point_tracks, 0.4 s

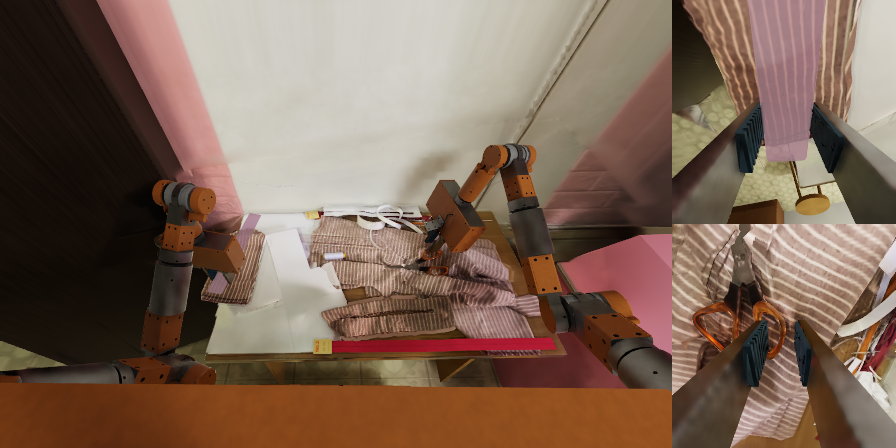R 262 53 788, -18 65 74, -19 -76 62, 22. L -287 131 731, 3 64 77, 98 15 -17, 36. Base. Camera 699, 0 -64 -77
0: (454.0, 213.8, 0.699)
1: (435.9, 249.9, 0.775)
2: (429.7, 237.5, 0.801)
10: (203.5, 248.5, 0.639)
11: (232.1, 278.1, 0.726)
12: (211.7, 274.1, 0.736)
base: (0.000, 0.000, 0.000)

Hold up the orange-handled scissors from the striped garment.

0: (451.6, 218.1, 0.711)
1: (433.8, 252.9, 0.787)
2: (428.1, 241.3, 0.812)
10: (206.0, 251.0, 0.646)
11: (227.5, 278.7, 0.736)
12: (220.3, 277.4, 0.740)
base: (0.000, 0.000, -0.001)
